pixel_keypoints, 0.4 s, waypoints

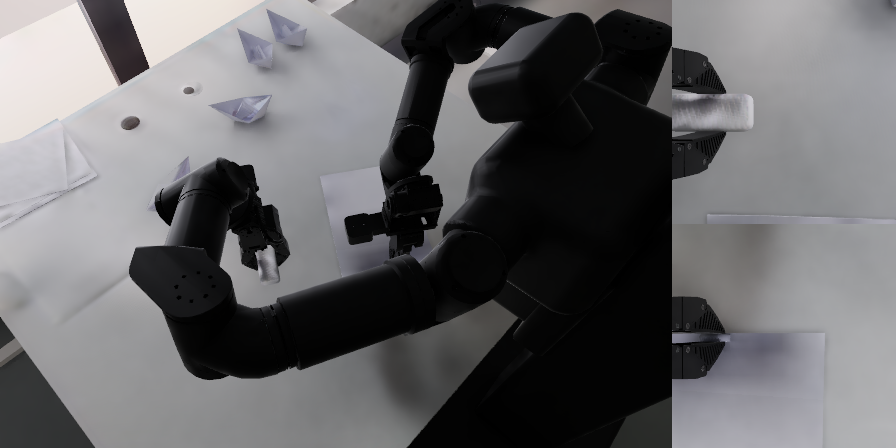R 136 85 1143, 0 53 85, -21 -83 52, 9. L -145 76 1075, -2 48 88, 98 -18 12, 39. Camera 1041, 0 -53 -85

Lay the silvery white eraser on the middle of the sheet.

R566515498564574492557541504 L425514500436553498426555502
